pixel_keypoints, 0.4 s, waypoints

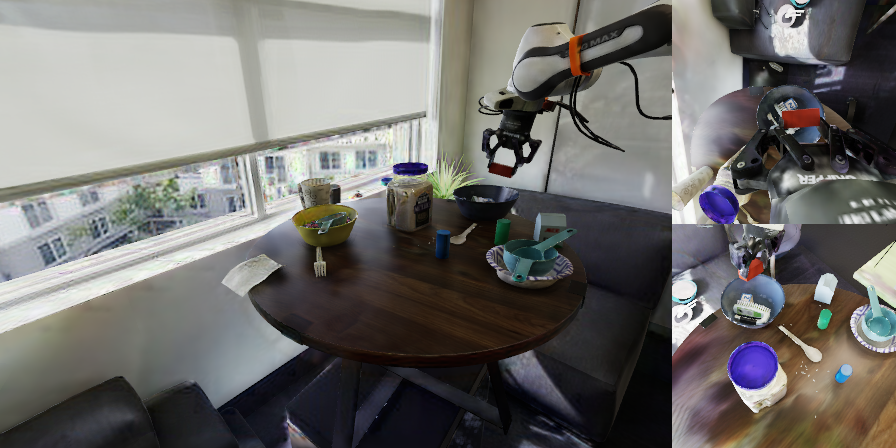R 459 -154 934, 1 80 60, 75 39 -53, 62. Camera 374, -7 -93 -37

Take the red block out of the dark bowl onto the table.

R698361402674427397693429431
